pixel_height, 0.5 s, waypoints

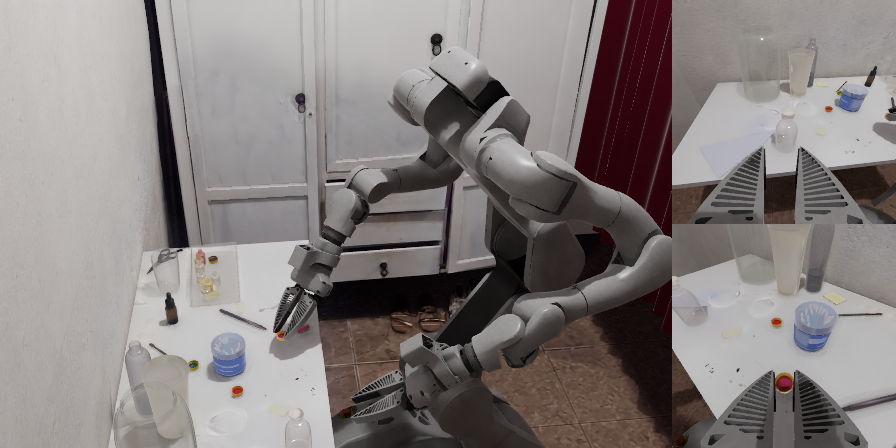R -125 1233 1356, -47 71 -52, -74 0 67, 24. L 47 1161 1051, -83 55 1, 1 0 100, 41. Base. Camera 1299, 0 56 83, 100 0 0

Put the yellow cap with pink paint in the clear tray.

R252287065500500499494 L360408138500500500501
